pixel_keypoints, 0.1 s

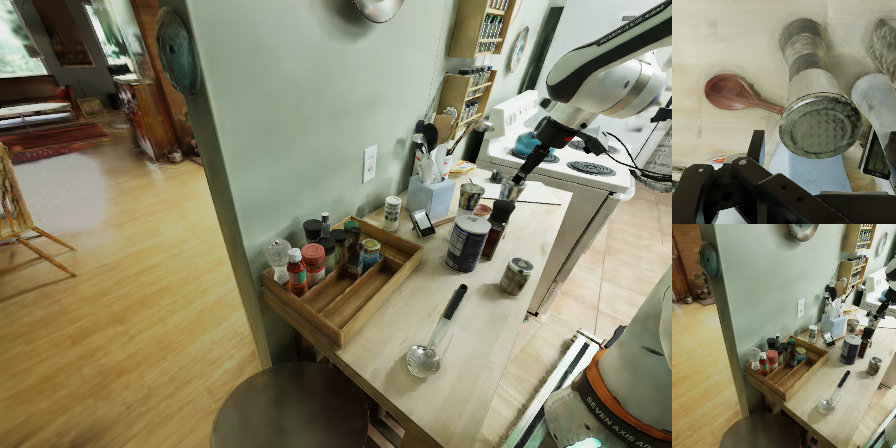R 526 -133 778, -20 69 69, -67 42 -61, 88. Camera 535, 0 -83 -57

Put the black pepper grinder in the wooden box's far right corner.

R708384519682430516673448517
